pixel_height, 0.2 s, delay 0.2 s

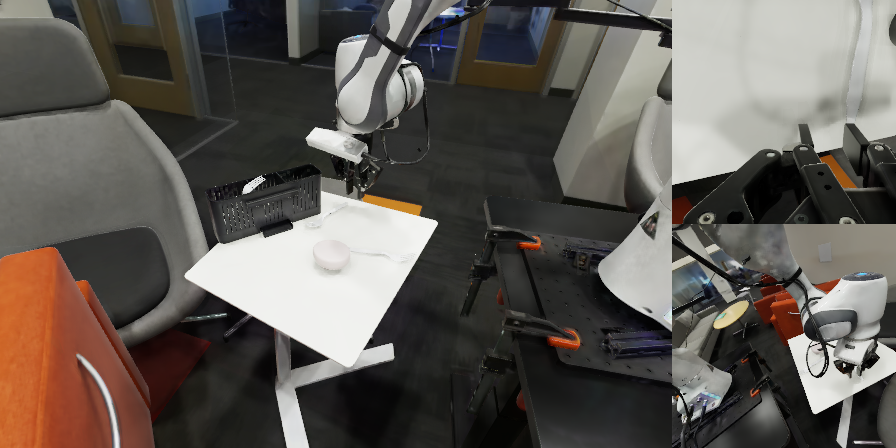R 61 483 772, 5 100 2, -78 3 62, 30. Camera 536, 2 60 80, 100 -3 0

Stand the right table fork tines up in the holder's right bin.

R344192051477499522500
